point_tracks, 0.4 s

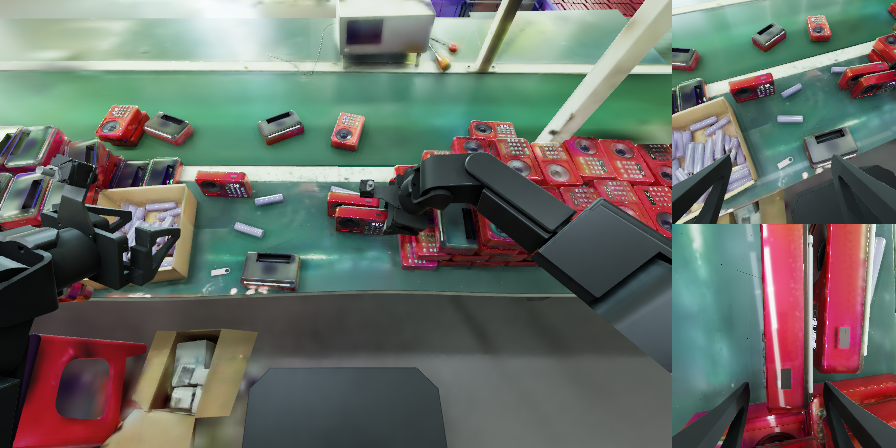R 112 -11 632, -32 35 88, 11 -91 41, 57. L -257 3 409, 25 -31 92, 94 29 -16, 77. Base. Camera 597, 0 -50 -86
0: (421.1, 193.9, 0.527)
1: (388.0, 235.8, 0.616)
2: (389.5, 202.8, 0.648)
10: (48.5, 263.9, 0.299)
11: (178.6, 237.0, 0.401)
12: (118.7, 216.1, 0.417)
base: (0.000, 0.000, 0.000)

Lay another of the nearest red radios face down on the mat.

0: (415.0, 189.6, 0.529)
1: (382.6, 234.4, 0.614)
2: (384.1, 202.3, 0.649)
10: (48.9, 263.9, 0.299)
11: (179.1, 237.1, 0.401)
12: (118.8, 216.1, 0.417)
